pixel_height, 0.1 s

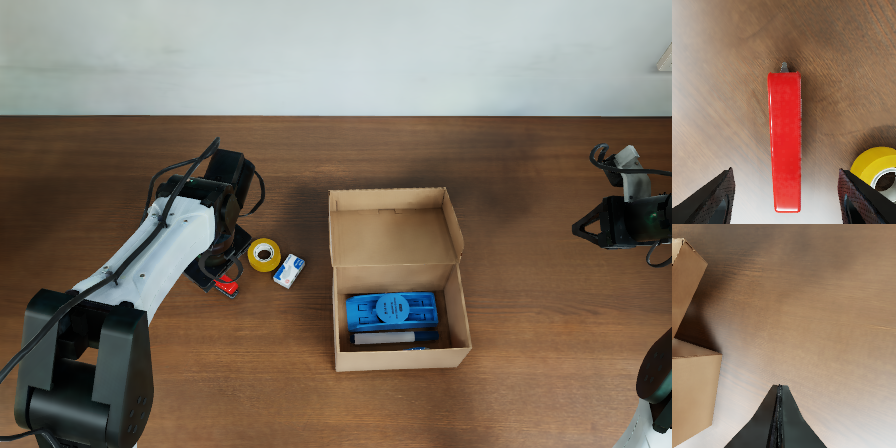R 376 724 398, -48 82 32, 88 43 21, 1. L -183 794 368, -20 97 14, 60 1 80, 55. Camera 868, 1 87 49, 100 -2 0

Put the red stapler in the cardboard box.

R580229144500500500501 L211266072500500500501
